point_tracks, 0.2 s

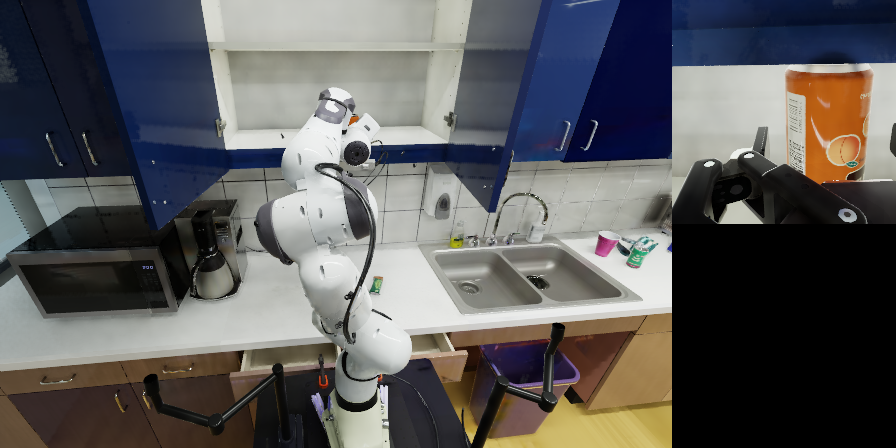R 53 -339 1128, -1 -45 89, -100 0 -1, 87. Camera 1120, 0 -88 -47
0: (352.3, 136.9, 1.021)
1: (365.3, 130.2, 1.128)
2: (335.8, 130.3, 1.128)

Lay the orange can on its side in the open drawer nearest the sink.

0: (352.7, 136.9, 1.023)
1: (365.9, 130.4, 1.131)
2: (336.4, 130.4, 1.131)
